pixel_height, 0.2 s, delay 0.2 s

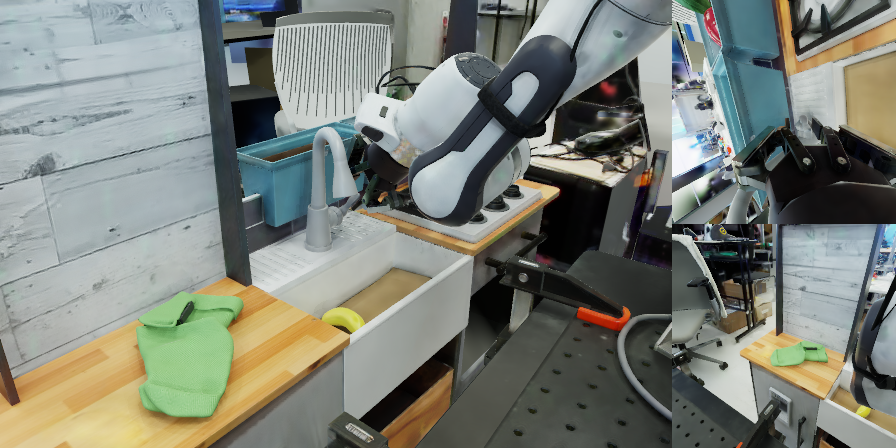R 31 351 892, -43 70 58, 41 72 -56, 40. Camera 437, 0 42 91, 100 0 0

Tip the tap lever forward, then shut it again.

R354195087498499499501
